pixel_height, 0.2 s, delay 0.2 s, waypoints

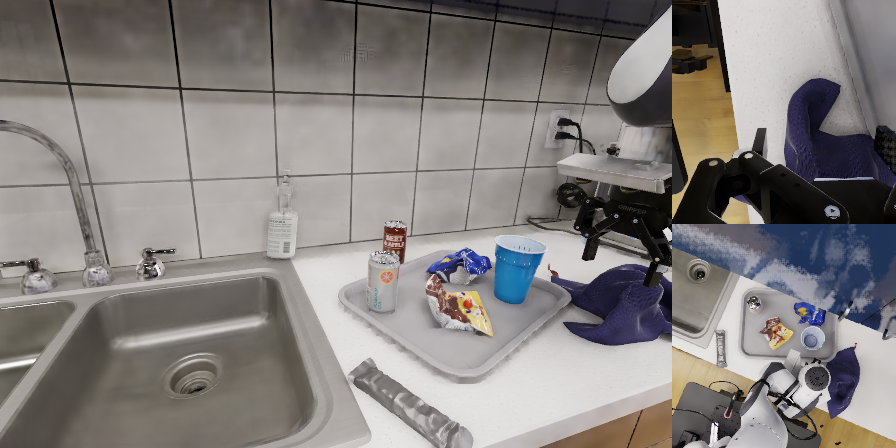R 440 221 461, -1 100 1, -27 -1 96, 86. Camera 473, 0 31 95, 100 -2 0

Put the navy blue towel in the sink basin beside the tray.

R614289223502500500501
